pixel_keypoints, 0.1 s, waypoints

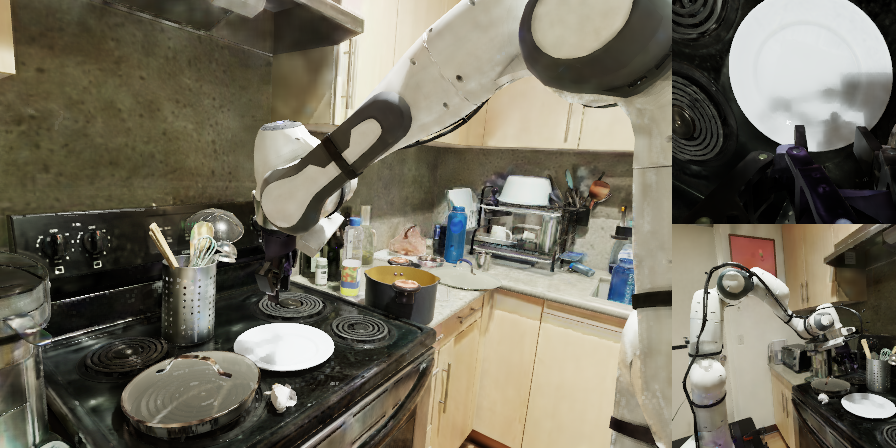R -117 137 804, -7 87 49, -37 44 -82, 41. Camera 441, 6 -98 -17

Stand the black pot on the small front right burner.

R463515541465577532454598540
